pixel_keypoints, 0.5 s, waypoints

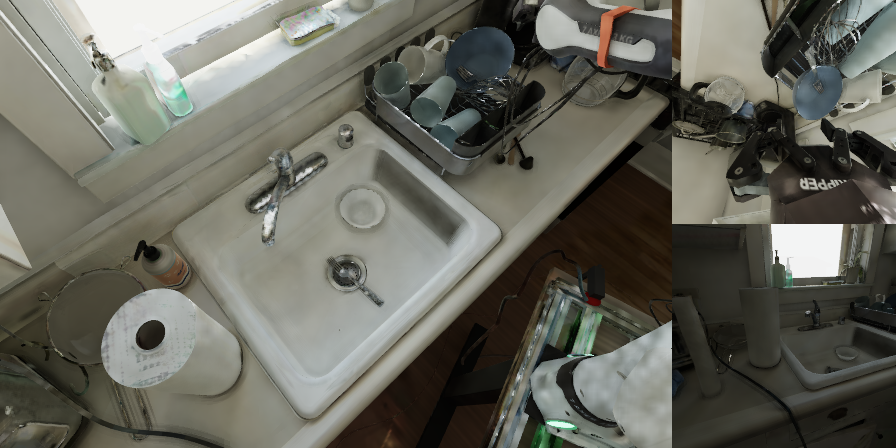R 442 -435 801, 9 -9 99, -99 -10 9, 71. Camera 806, -1 -47 -88

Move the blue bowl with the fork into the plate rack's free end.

R736165476725212480685208479
